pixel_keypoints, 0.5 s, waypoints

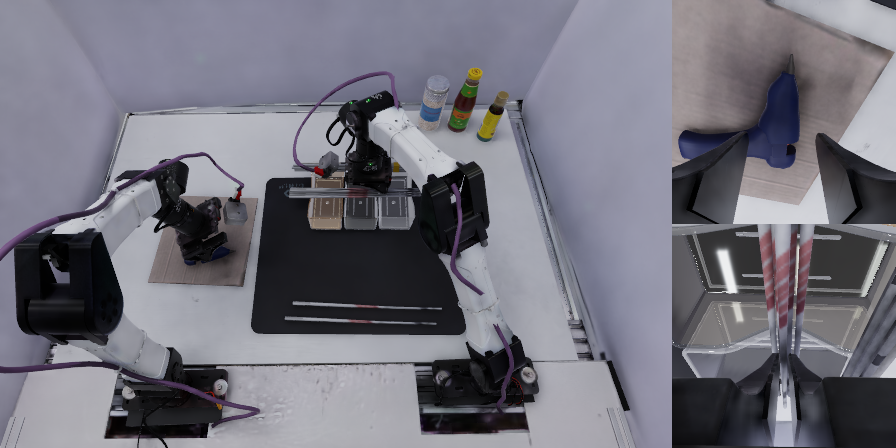R 107 -85 932, 2 49 87, 1 -87 49, 6. L -291 49 893, 35 39 85, 29 82 -50, 53. Camera 857, -2 -48 -88

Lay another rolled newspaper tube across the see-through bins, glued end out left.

R550399502545452503545441500 L333496486373550487368504490
